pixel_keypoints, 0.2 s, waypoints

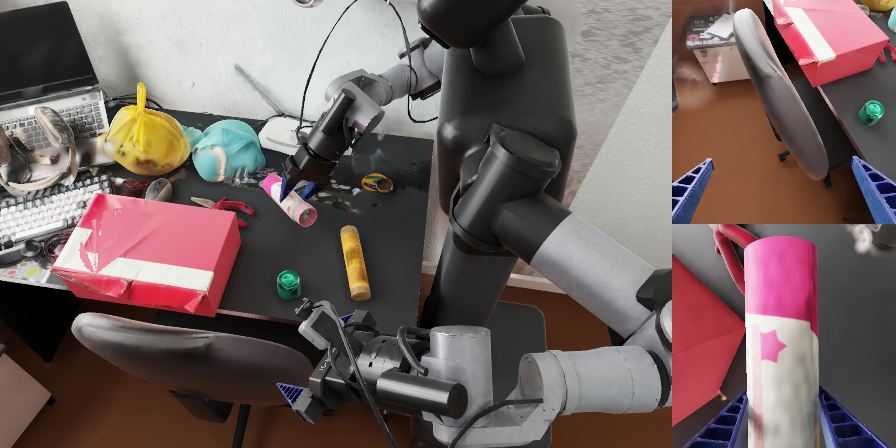R -106 -57 1283, -54 63 56, 76 8 64, 49. L -50 194 801, -69 2 72, 52 -68 52, 103. Camera 1092, 0 -61 -79

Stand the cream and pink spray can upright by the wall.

R486412502452462507462466485
